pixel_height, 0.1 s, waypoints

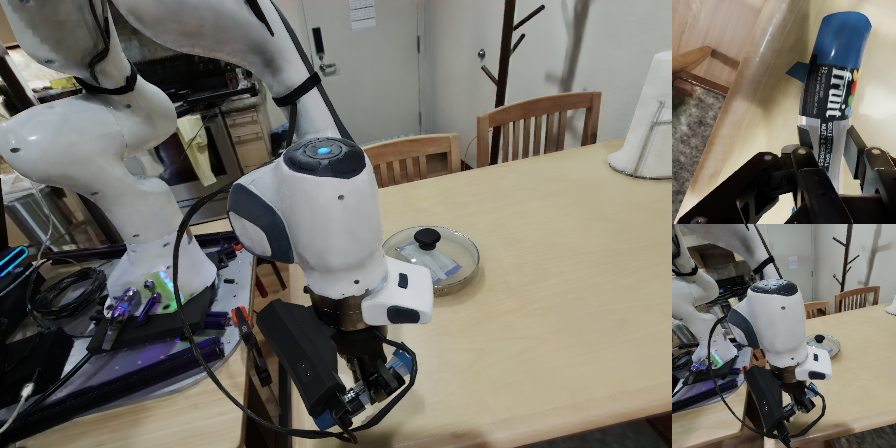R -26 440 262, 0 100 0, -55 0 83, 28. Camera 494, -9 54 84, 99 16 0

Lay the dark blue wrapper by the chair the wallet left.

R422366049500499500472
